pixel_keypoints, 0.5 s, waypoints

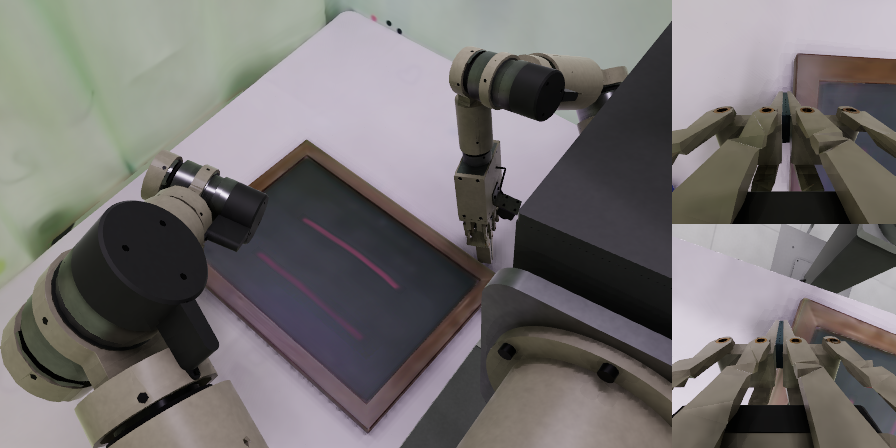R 223 43 987, 21 72 66, -40 68 -61, 0. L -226 68 970, -15 37 92, 66 -65 37, 0. Camera 861, 0 -57 -82

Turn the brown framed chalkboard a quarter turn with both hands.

R644474487651560485648574484 L344508515353538515344552516
